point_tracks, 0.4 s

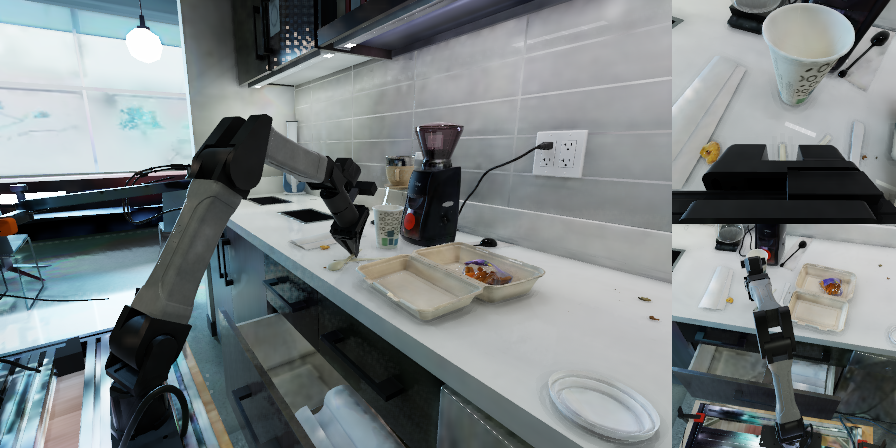R 46 75 875, 40 61 68, 81 11 -57, 7. Camera 287, -1 -97 -23
0: (335.4, 224.7, 0.793)
1: (349.4, 252.1, 0.883)
2: (358.2, 253.8, 0.867)

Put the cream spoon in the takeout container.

0: (335.3, 214.7, 0.785)
1: (350.7, 243.3, 0.873)
2: (357.2, 244.5, 0.862)
